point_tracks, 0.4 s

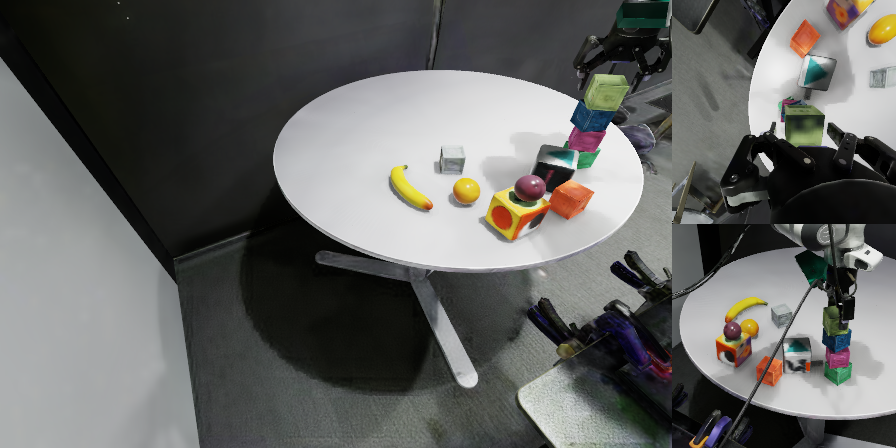R 575 -284 694, 9 70 70, -93 -20 32, 88. Camera 533, -8 -70 -71
0: (635.8, 28.1, 0.610)
1: (635.4, 93.1, 0.677)
2: (575.3, 89.8, 0.712)

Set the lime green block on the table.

0: (637.7, 26.7, 0.606)
1: (636.7, 92.3, 0.674)
2: (576.2, 88.8, 0.708)
